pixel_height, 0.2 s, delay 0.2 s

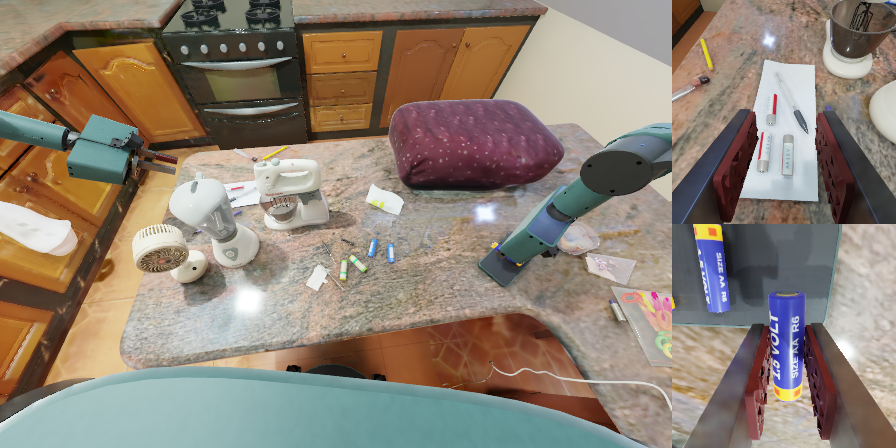R 379 452 228, 0 100 1, -76 1 -65, 14. L -390 374 411, 80 57 21, 26 0 -97, 27. Base. Head 5 57. Camera 523, 0 84 55, 100 -1 0

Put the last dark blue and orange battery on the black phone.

R518257068500506500486 L170164149500500500499 B500500499 E500499
